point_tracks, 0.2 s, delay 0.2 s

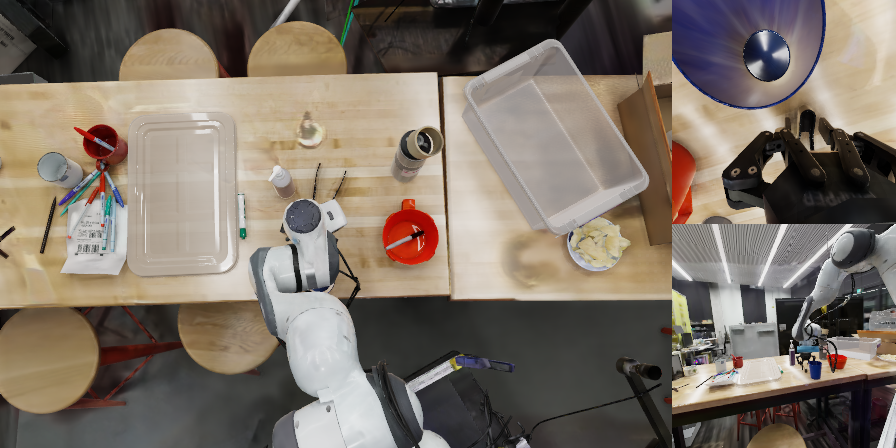R -64 41 1389, 0 17 99, -95 -31 5, 46. Camera 1401, 0 -14 -99
0: (308.3, 233.4, 1.270)
1: (322.9, 244.5, 1.387)
2: (298.1, 236.4, 1.390)

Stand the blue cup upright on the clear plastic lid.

0: (307.7, 231.6, 1.245)
1: (322.9, 243.1, 1.362)
2: (297.6, 234.9, 1.366)
